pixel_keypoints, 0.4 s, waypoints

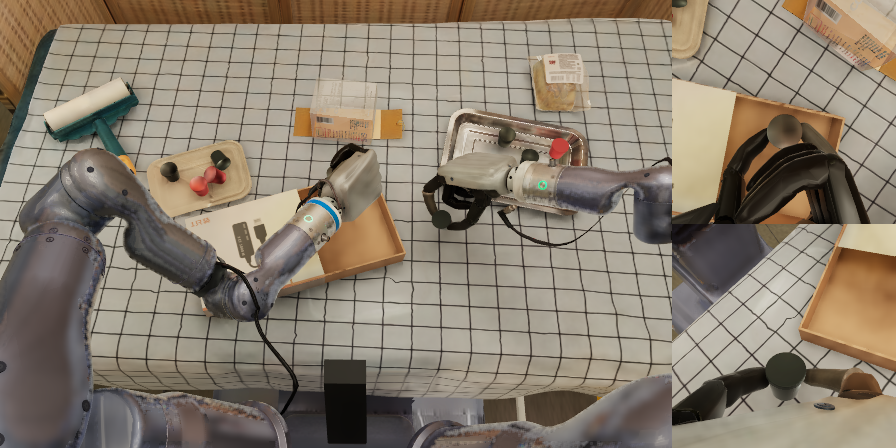R 170 -4 848, -42 77 48, -65 -62 44, 24, tips -1 97 113, -16 120 140, -25 79 102, -36 79 79, -53 78 71. L 0 -78 877, -15 12 98, 87 -46 19, 23, tips 32 94 112, 60 116 132, 54 77 86, 61 79 67, 72 81 52. Camera 860, -2 -41 -91

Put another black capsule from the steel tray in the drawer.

R656406511615507490604496474t500500500i500499500 L513403500506425498495433503t500500500
